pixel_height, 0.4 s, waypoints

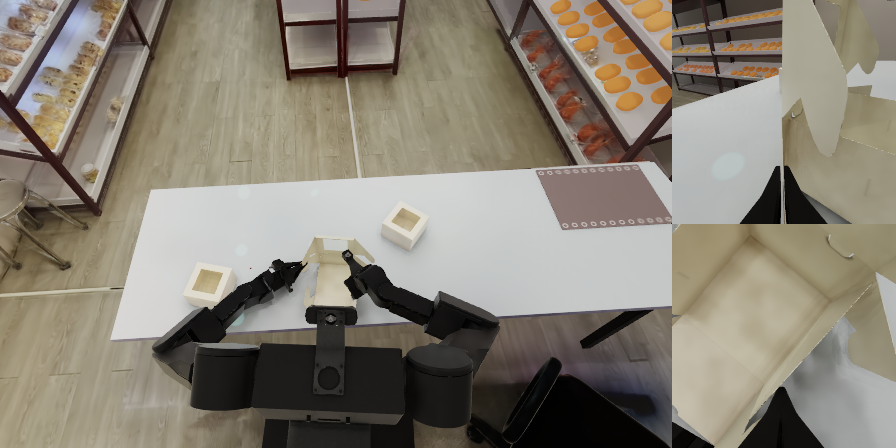R 42 1166 560, -24 91 34, 82 0 57, 0. L -127 1178 641, 82 0 58, 58 2 -82, 2. Camera 1240, -1 83 56, 100 2 0

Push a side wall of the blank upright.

R354284075500501500500 L304264062500500500498
